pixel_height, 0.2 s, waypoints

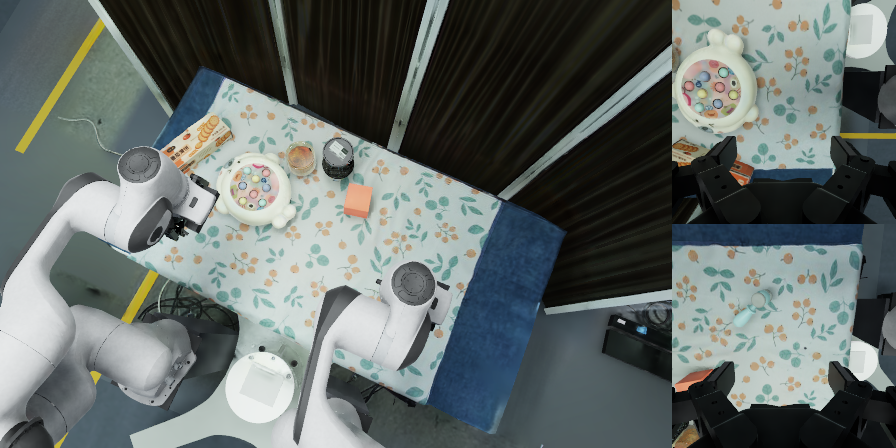R 125 1131 91, 2 100 1, -39 2 -92, 85. L -326 1143 280, 0 100 -1, -43 -1 -90, 85. Camera 1438, 0 98 22, 100 0 0

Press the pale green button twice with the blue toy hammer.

R398300307 L197215292500500500476
